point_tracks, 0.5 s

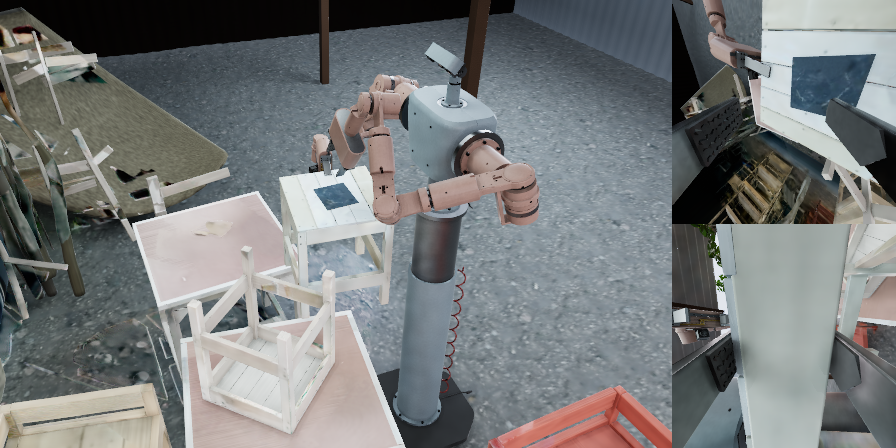R -28 -146 2052, 10 57 -81, 0 82 58, 63. L -1 -196 1845, -23 37 90, 33 90 -29, 81. Camera 1471, 0 -83 -56
0: (325.0, 164.9, 2.150)
1: (327.8, 171.5, 2.028)
2: (328.0, 192.0, 2.076)
10: (345.1, 141.9, 1.737)
11: (341.1, 175.2, 1.830)
12: (330.3, 147.1, 1.860)

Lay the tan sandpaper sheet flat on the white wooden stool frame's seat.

0: (324.0, 164.9, 2.151)
1: (326.0, 176.9, 2.041)
2: (326.1, 187.0, 2.065)
10: (345.4, 142.4, 1.737)
11: (341.5, 175.9, 1.830)
12: (330.6, 147.6, 1.859)
